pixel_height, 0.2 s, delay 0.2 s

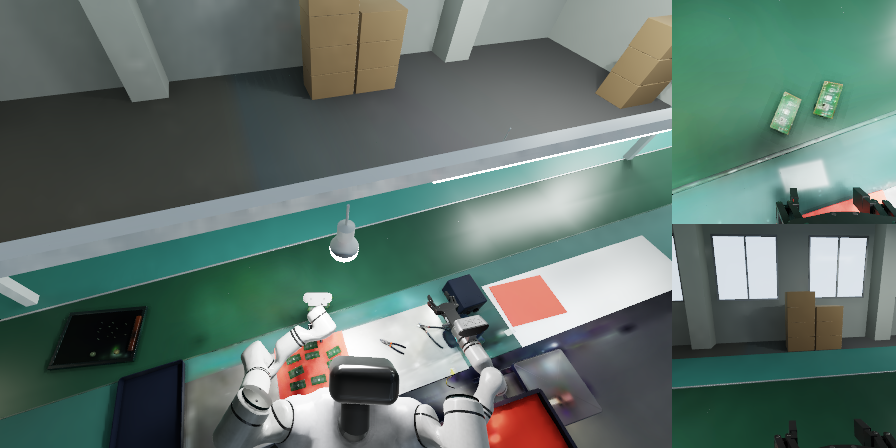R 411 1036 486, -22 28 93, 97 0 23, 64. L -20 1205 433, 0 96 28, 100 0 1, 62. Camera 1262, 3 78 62, 100 -3 0

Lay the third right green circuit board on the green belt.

L333355057489463498502
